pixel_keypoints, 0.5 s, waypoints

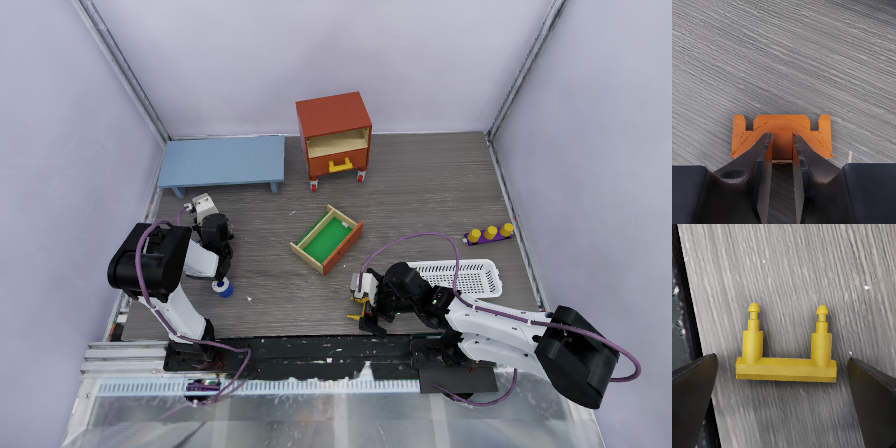R 76 222 919, -75 21 63, 18 -85 50, 90. L -364 9 1051, -44 -49 75, 88 -42 24, 15. Camera 929, -1 -51 -86

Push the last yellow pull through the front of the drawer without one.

R569624503526660504534595507 L387537500382503498375506502
